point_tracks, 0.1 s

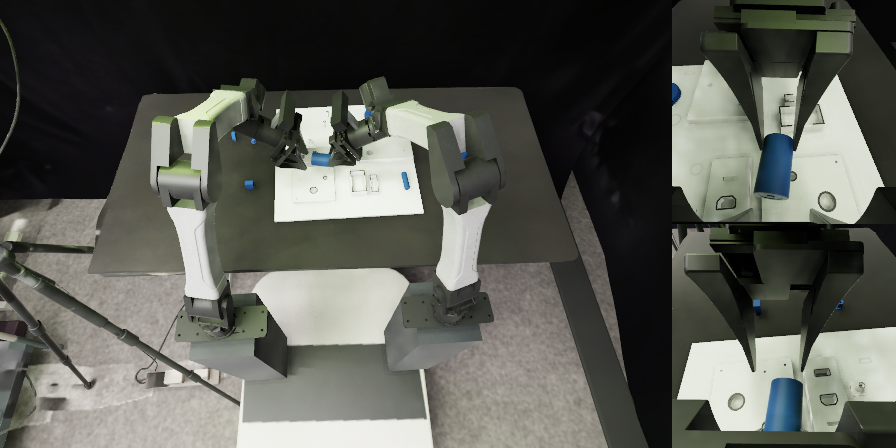R -8 -166 937, -82 23 52, 5 -89 46, 30. L -85 -165 937, 84 28 47, -3 88 -47, 48. Camera 830, -1 -46 -89
0: (374.2, 143.1, 0.874)
1: (332.5, 167.1, 0.925)
2: (333.5, 151.4, 0.948)
10: (259.1, 141.5, 0.881)
11: (302.0, 170.4, 0.921)
12: (303.9, 149.2, 0.953)

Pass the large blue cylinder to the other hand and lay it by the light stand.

0: (373.0, 142.9, 0.873)
1: (331.3, 165.7, 0.925)
2: (331.9, 153.3, 0.943)
10: (259.1, 141.5, 0.881)
11: (302.0, 170.3, 0.922)
12: (303.9, 149.2, 0.953)
